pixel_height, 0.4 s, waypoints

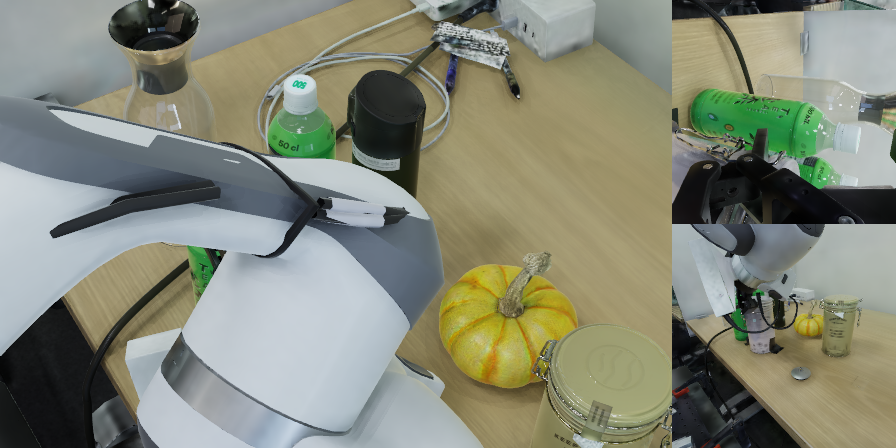R -91 592 500, -44 41 80, -20 -91 36, 88. Camera 788, 0 73 69, 100 0 0

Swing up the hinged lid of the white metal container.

R233237235498503500500
